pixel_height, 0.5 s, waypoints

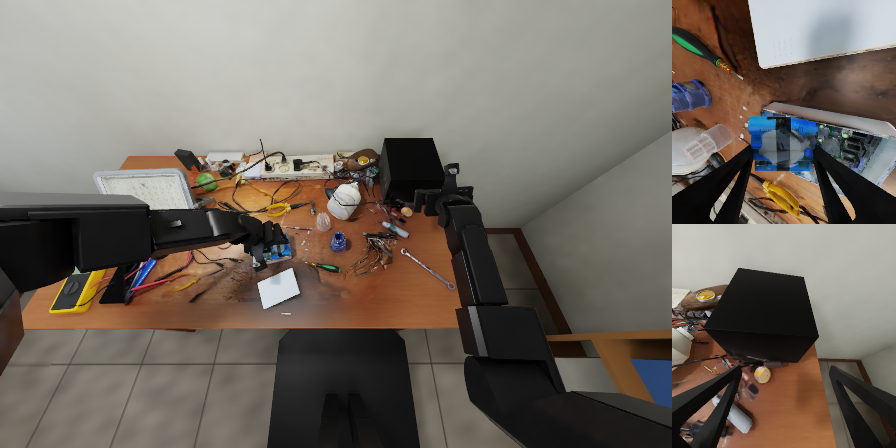R 293 502 395, 8 53 85, 99 -13 -2, 99. L -191 629 283, 41 90 11, -87 43 -23, 66. Base. Camera 668, 0 87 50, 100 0 0

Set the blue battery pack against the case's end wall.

L275246038499501503489 B500500500
